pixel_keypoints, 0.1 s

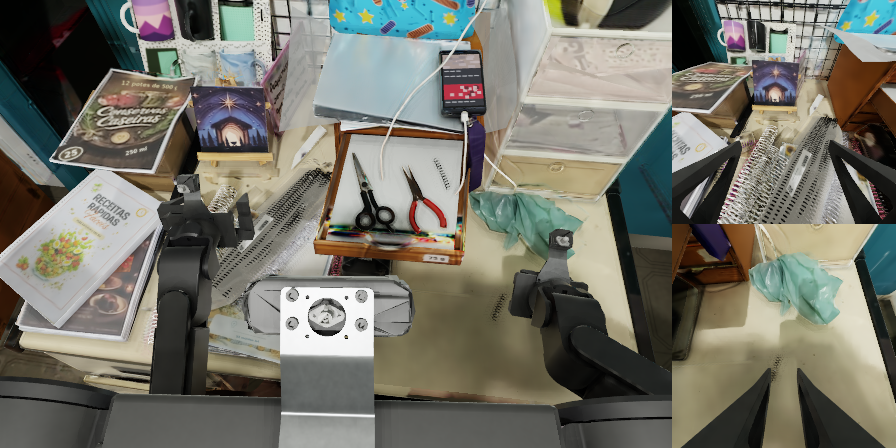R 324 101 774, 12 -13 99, 98 15 -10, 29. L -207 -41 806, 4 -60 80, 100 -2 -7, 99. Camera 841, -4 -52 -85

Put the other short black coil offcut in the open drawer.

R698638541668609537700624529
